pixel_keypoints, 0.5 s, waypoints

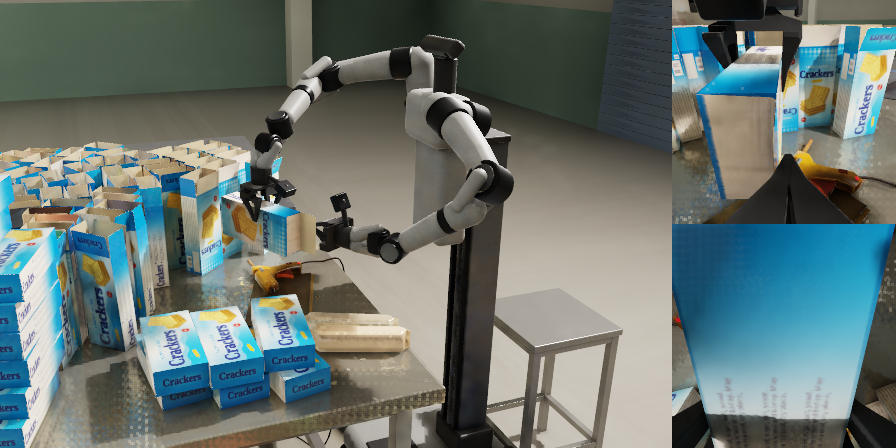R -196 -25 1916, 0 94 34, -65 26 -72, 56. L -56 8 1852, -76 -22 62, 66 -26 71, 0. Camera 871, 0 -94 -34

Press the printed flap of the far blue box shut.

R426422500436482499418490502 L492524493460506493455509493
